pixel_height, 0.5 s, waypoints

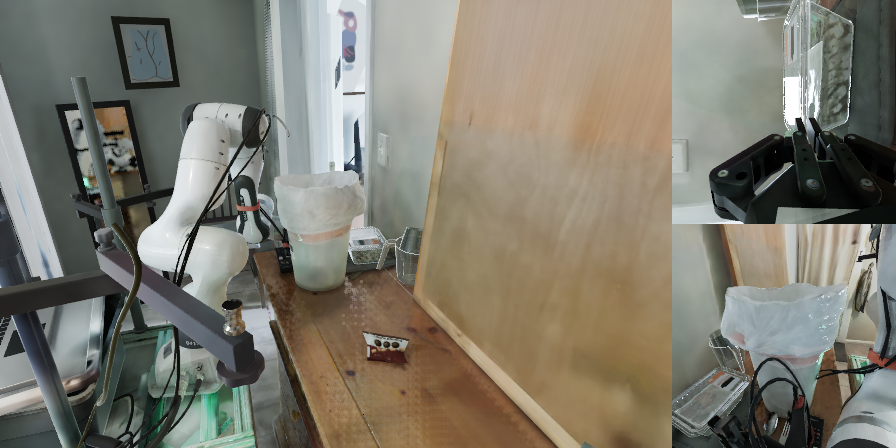R 1 561 1316, 100 9 -1, -9 100 0, 9. Camera 635, 0 37 93, 100 0 0

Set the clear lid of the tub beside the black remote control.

R336233075500501500491
